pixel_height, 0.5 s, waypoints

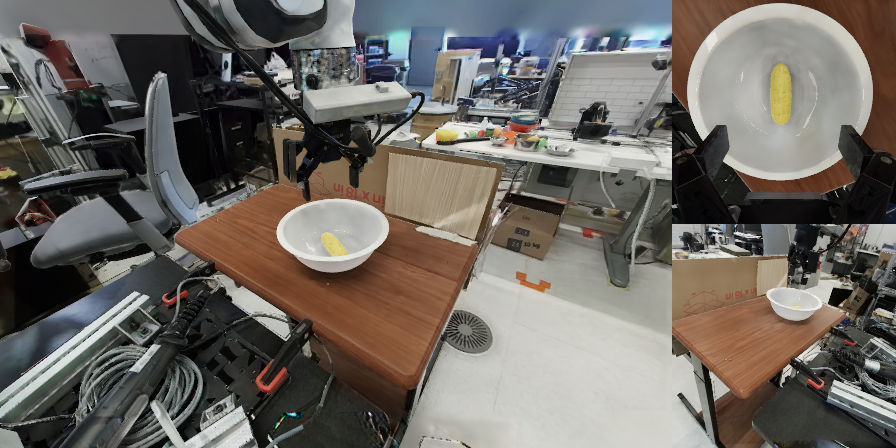R -18 214 435, 0 100 2, 89 -1 45, 88. Camera 349, -2 54 84, 100 4 0

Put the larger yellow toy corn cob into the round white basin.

R331190144498500500500
